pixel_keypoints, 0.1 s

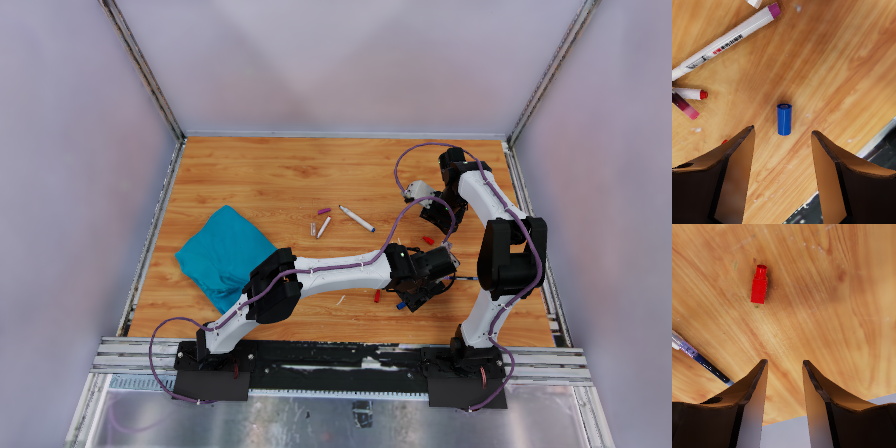R 307 8 1026, -7 42 91, 43 -81 40, 28. L 186 180 944, 36 27 89, 54 72 -43, 46. Camera 970, -1 -51 -86

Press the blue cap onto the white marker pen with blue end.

R627475500608517498613492502 L562597501581623500563588503
